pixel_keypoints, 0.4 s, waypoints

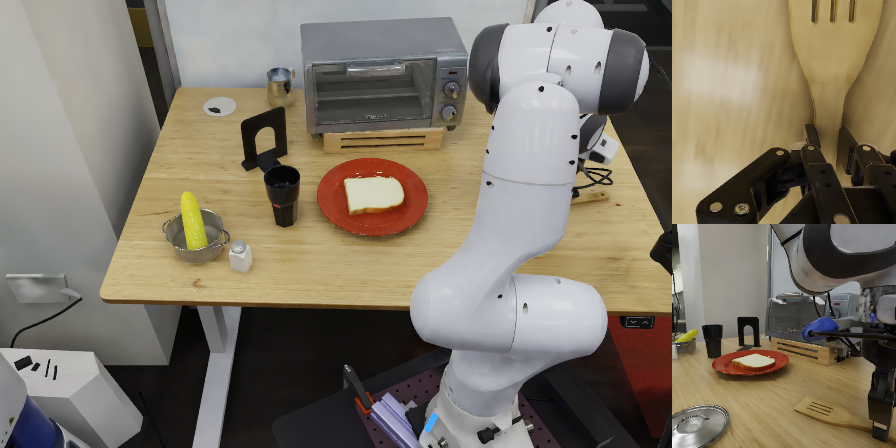R 500 -52 1354, 0 69 73, -19 -71 67, 21. Camera 969, 0 -68 -73

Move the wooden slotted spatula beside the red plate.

R715401466703466474698456464
